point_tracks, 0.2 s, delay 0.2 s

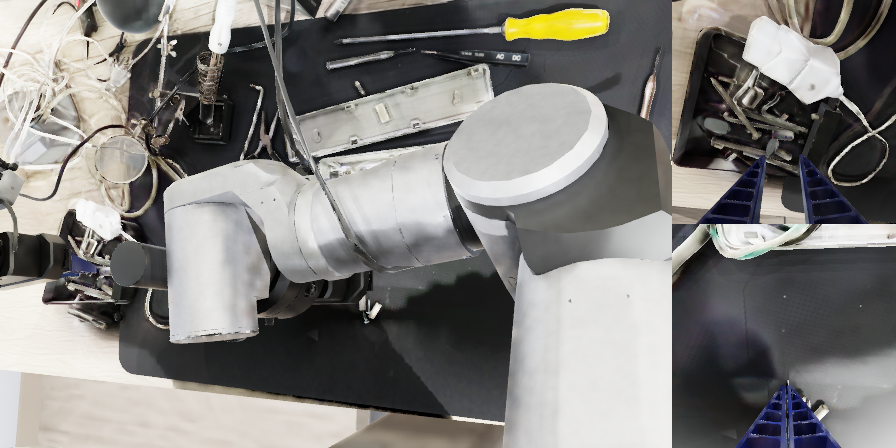R 16 73 728, 38 10 92, 92 -7 -38, 4. L -340 61 825, 39 10 92, 91 -19 -37, 30. Camera 696, -38 -10 -92
0: (305.9, 285.0, 0.618)
1: (340.2, 286.6, 0.733)
2: (359.0, 285.9, 0.724)
10: (2.5, 266.2, 0.715)
11: (96.1, 266.6, 0.816)
12: (67.8, 272.6, 0.834)

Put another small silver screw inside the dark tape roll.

0: (304.0, 285.1, 0.614)
1: (340.2, 286.6, 0.728)
2: (356.3, 286.0, 0.720)
10: (2.6, 266.4, 0.715)
11: (96.0, 266.8, 0.816)
12: (68.0, 272.6, 0.834)
